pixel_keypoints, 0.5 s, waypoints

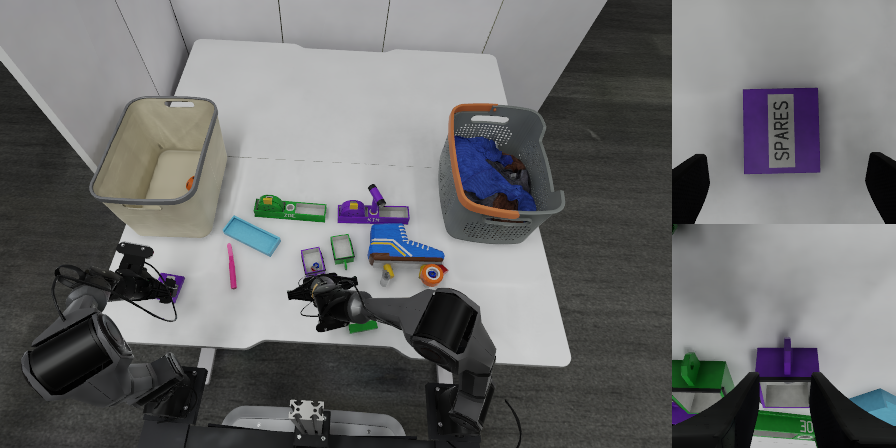R -41 147 970, -14 -3 99, -97 18 -13, 30. L -438 148 933, 3 14 99, 98 19 -6, 90. Camera 973, 2 -51 -86

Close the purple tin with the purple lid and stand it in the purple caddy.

R488598496491579496475584497 L292593512342601508297589510
